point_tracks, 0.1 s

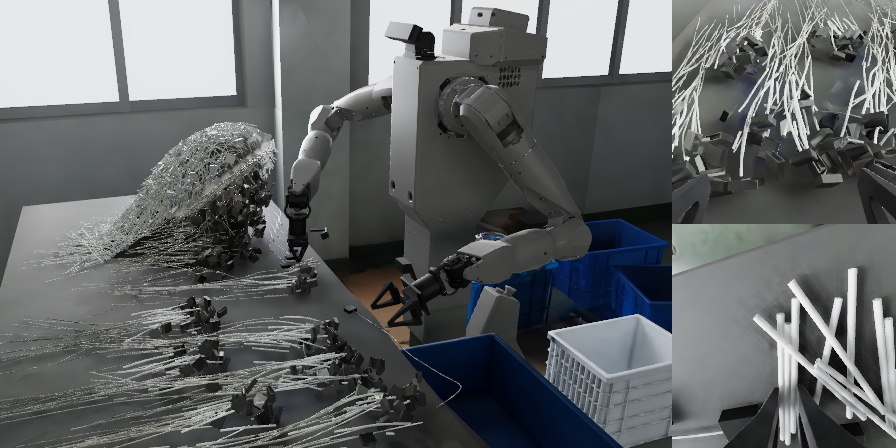R -128 115 2190, -1 94 35, 6 34 -94, 11. L 112 211 1537, -86 47 -18, -35 -30 88, 89. Camera 872, 0 -94 -34
0: (297.5, 224.7, 2.149)
1: (297.9, 256.4, 2.204)
2: (298.0, 260.1, 2.175)
10: (426.4, 288.9, 1.559)
11: (374.3, 304.1, 1.585)
12: (393.7, 323.9, 1.488)

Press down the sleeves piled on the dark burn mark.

0: (297.7, 225.2, 2.147)
1: (298.6, 256.9, 2.203)
2: (298.0, 260.5, 2.174)
10: (426.4, 288.9, 1.559)
11: (374.3, 304.1, 1.585)
12: (393.6, 323.8, 1.488)
